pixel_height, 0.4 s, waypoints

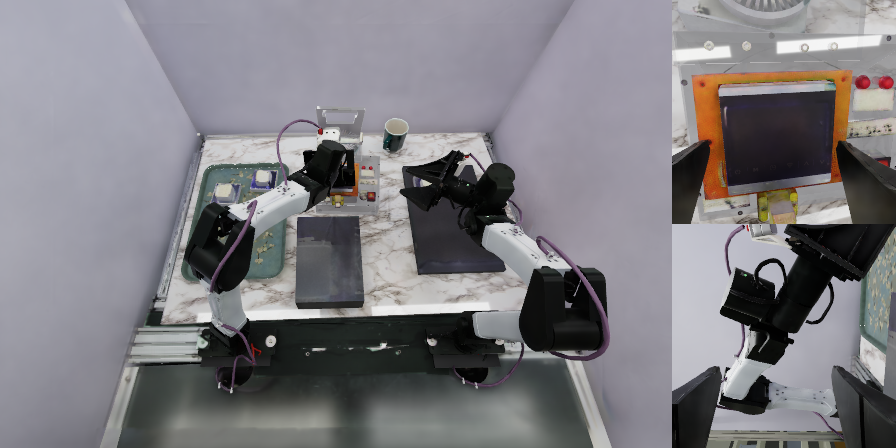R 181 570 444, -85 1 53, 0 100 -2, 76. L 0 693 570, 18 50 85, 98 -17 -11, 88. Camera 851, 0 87 49, 100 0 0

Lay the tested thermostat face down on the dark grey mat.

R409180281500500500499 L337173144499500499499
